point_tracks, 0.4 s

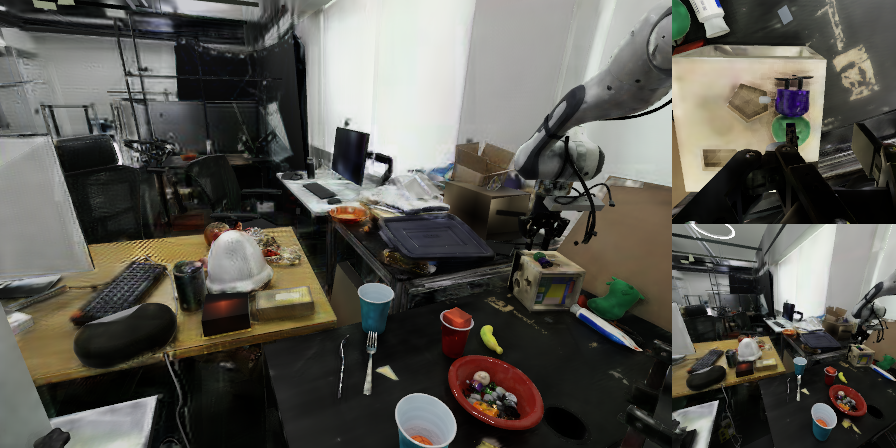R 598 68 969, -2 93 36, -100 -1 -3, 46. Camera 592, 1 -94 -35
0: (546.8, 208.5, 0.926)
1: (547.6, 246.9, 0.969)
2: (525.8, 246.7, 0.968)

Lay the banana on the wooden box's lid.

0: (521.9, 233.3, 0.869)
1: (529.6, 276.0, 0.894)
2: (502.3, 275.2, 0.897)
